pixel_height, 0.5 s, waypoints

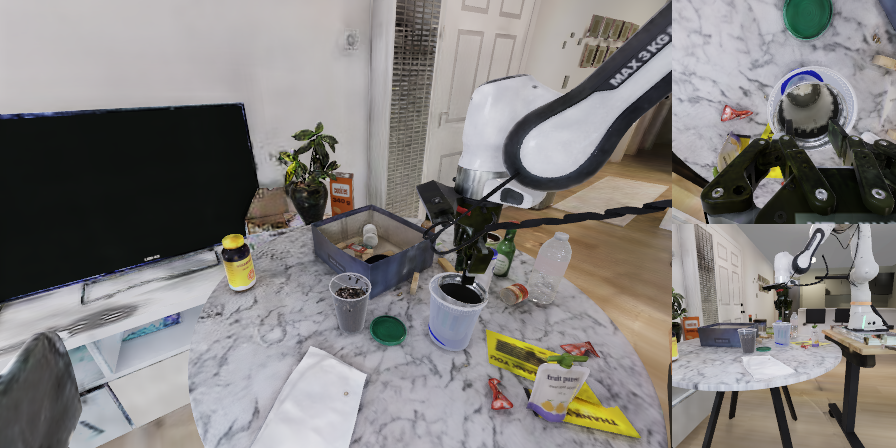R 249 343 453, 0 100 -2, 11 2 99, 42. Camera 529, -1 45 89, 100 3 0

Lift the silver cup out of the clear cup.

R462279168503501500500
